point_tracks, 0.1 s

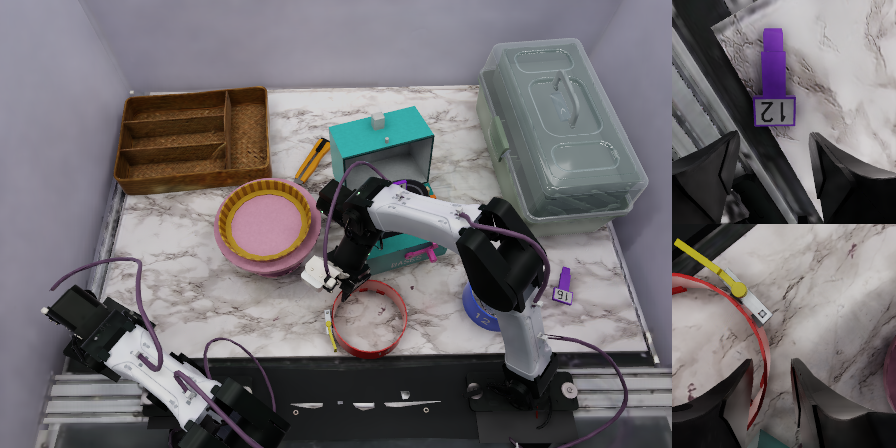R 1 137 949, -43 84 35, -81 -52 27, 29. L -401 235 911, -46 21 86, 44 -79 43, 55. Camera 956, -1 -48 -88
0: (363.6, 243.4, 0.907)
1: (346.7, 300.3, 0.942)
2: (326.6, 286.3, 0.955)
10: (130.6, 348.6, 0.808)
11: (137.5, 330.3, 0.927)
12: (112.6, 365.9, 0.895)

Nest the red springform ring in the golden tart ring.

0: (363.4, 245.2, 0.914)
1: (347.6, 302.0, 0.949)
2: (327.2, 288.0, 0.963)
10: (130.4, 348.5, 0.807)
11: (137.5, 329.9, 0.927)
12: (112.2, 366.1, 0.895)
